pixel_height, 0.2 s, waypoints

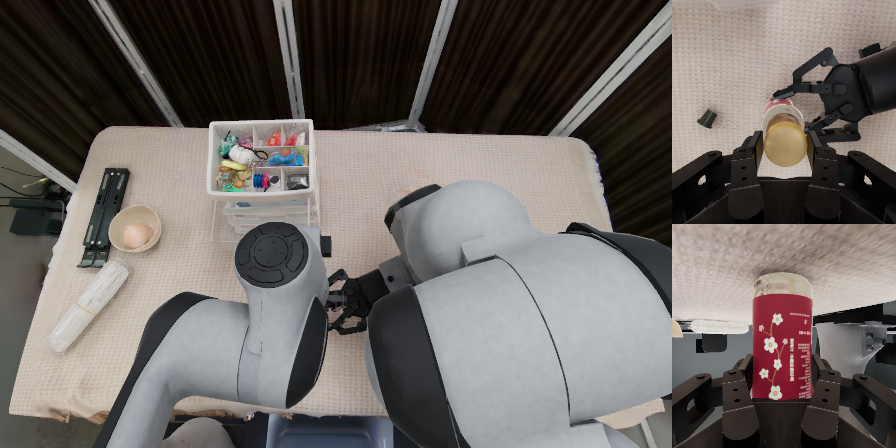R -47 767 103, -90 24 -36, 37 1 -93, 47. L -56 649 102, 2 100 1, 100 -2 -1, 39. Camera 847, -1 93 37, 100 1 0

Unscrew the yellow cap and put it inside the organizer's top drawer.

R318316078500500498538 L293283231506499503461
